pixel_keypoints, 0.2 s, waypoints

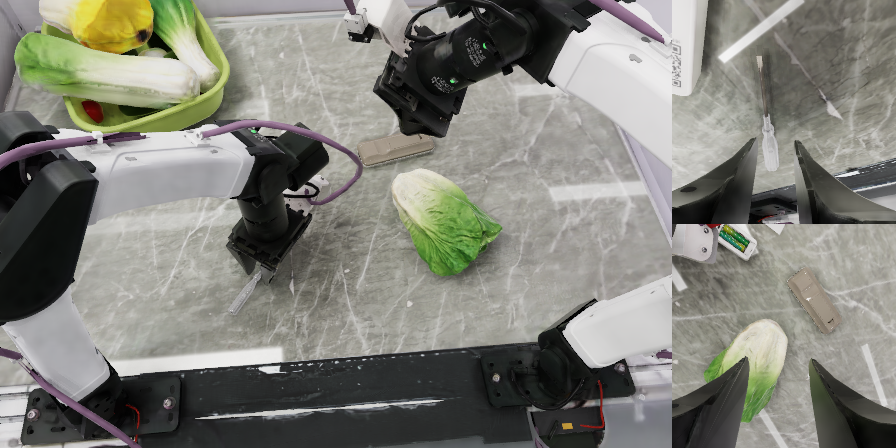R 92 -146 631, -50 7 86, 35 -90 27, 50. L -110 66 747, 1 48 88, 86 45 -26, 31. Camera 715, 0 -49 -87

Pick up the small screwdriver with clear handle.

R644282500565360501580295499 L410516521435584518410563516
